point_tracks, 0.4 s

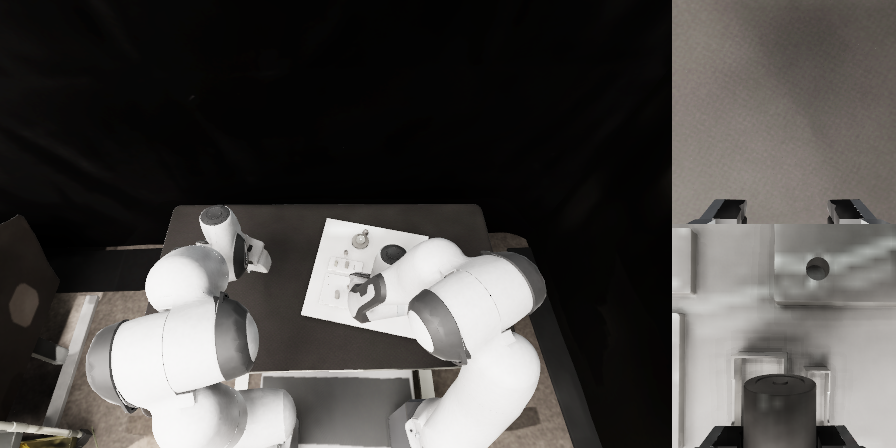R 138 227 1196, -3 53 85, 98 18 -8, 32. L -287 129 1124, -1 53 85, 98 18 -10, 39. Camera 1200, 1 -54 -84
0: (384.9, 280.2, 1.094)
1: (371.5, 293.9, 1.198)
2: (387.8, 297.2, 1.194)
10: (230.7, 247.9, 1.023)
11: (249.3, 269.2, 1.121)
12: (230.4, 265.3, 1.127)

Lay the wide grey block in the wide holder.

0: (378.3, 279.7, 1.112)
1: (371.5, 294.5, 1.214)
2: (377.7, 295.8, 1.212)
10: (230.7, 248.0, 1.022)
11: (249.4, 269.3, 1.121)
12: (230.3, 265.4, 1.127)
